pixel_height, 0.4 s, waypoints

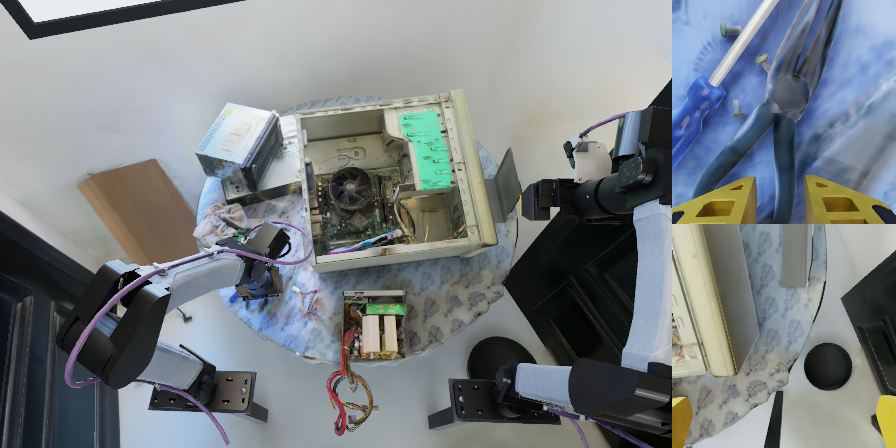R 382 550 367, -1 89 46, 100 2 -2, 93. L -180 843 330, -3 98 17, 99 1 14, 19. Camera 861, -1 85 52, 100 1 0

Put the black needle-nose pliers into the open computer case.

R559206310 L266289017500501500481
